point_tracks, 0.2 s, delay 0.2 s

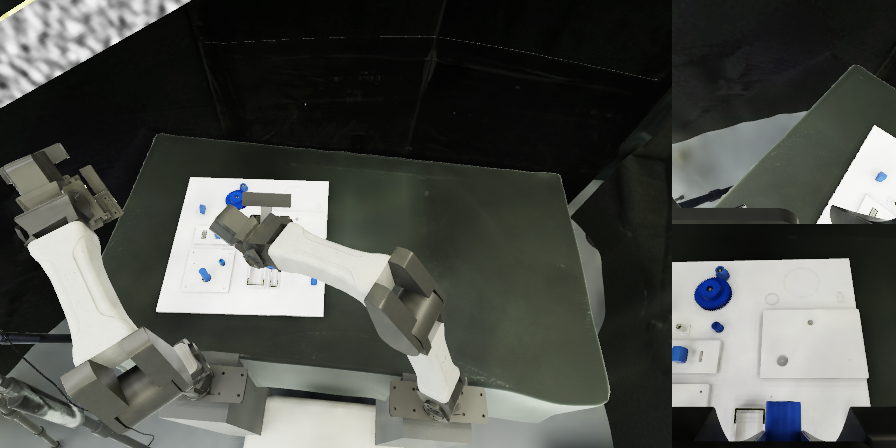R -142 67 880, -4 -13 99, 100 4 4, 28. L -470 -4 762, -46 -16 88, 80 -51 32, 72. Camera 899, 3 -51 -86
0: (264.6, 267.1, 0.761)
1: (261.5, 253.7, 0.879)
2: (283.0, 254.5, 0.881)
10: (85.7, 233.2, 0.657)
11: (115.1, 209.8, 0.777)
12: (67.5, 234.4, 0.747)

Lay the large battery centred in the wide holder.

0: (244.5, 266.8, 0.772)
1: (247.9, 260.0, 0.892)
2: (264.6, 260.5, 0.893)
10: (85.7, 233.2, 0.657)
11: (115.5, 209.6, 0.777)
12: (67.1, 234.5, 0.747)
